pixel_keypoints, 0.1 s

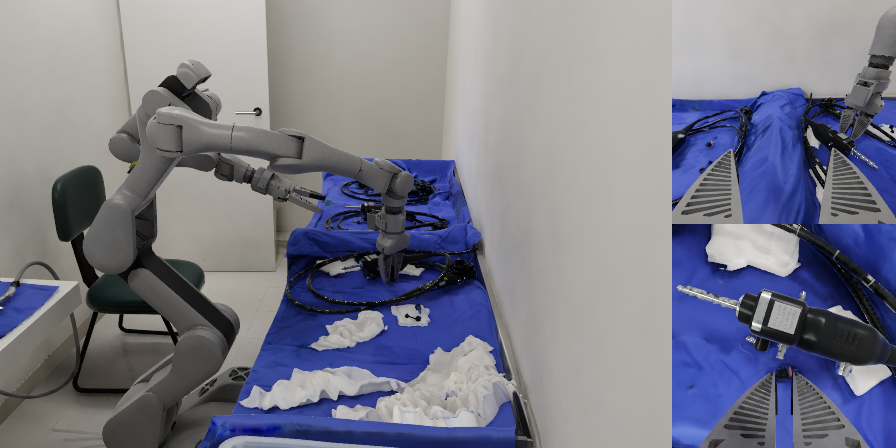R 165 169 1909, 0 88 48, 78 -31 55, 19. L -52 -68 2087, 93 37 3, -11 35 -93, 119. Camera 835, 0 -94 -34

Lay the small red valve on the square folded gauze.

R557533498551585499558581497
